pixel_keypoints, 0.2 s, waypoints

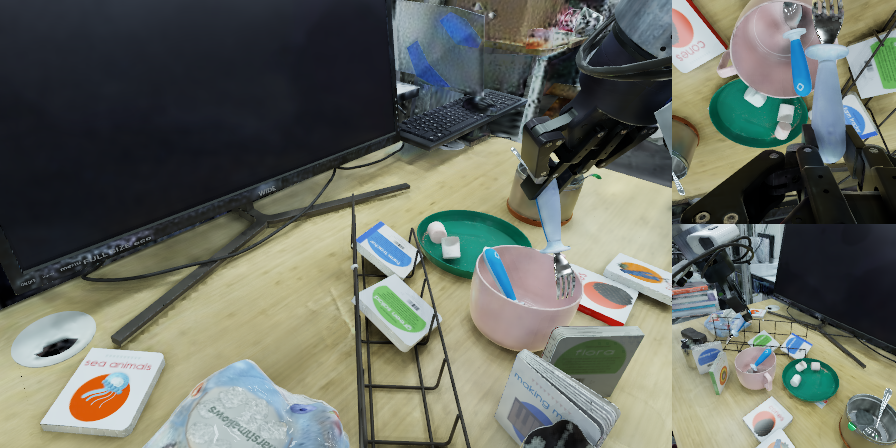R 215 -41 461, -17 56 81, -94 15 -30, 24. Camera 432, 3 -84 -54

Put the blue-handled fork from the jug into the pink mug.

R763288609705421575690424592
